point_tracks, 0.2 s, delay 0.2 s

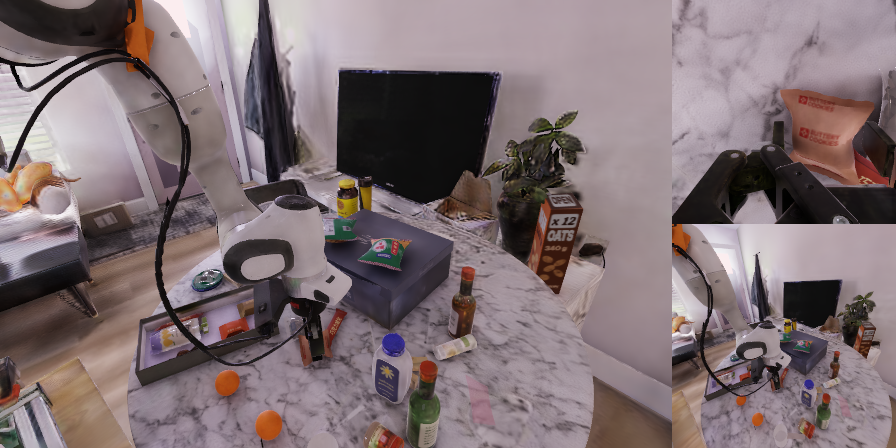R -46 264 713, 6 88 47, -22 -45 86, 61. Camera 588, -6 -88 -47
0: (309.1, 303.2, 0.656)
1: (317.8, 360.4, 0.678)
2: (311.7, 331.6, 0.748)

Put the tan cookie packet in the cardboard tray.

0: (309.1, 303.1, 0.656)
1: (315.4, 349.1, 0.704)
2: (313.8, 341.7, 0.722)
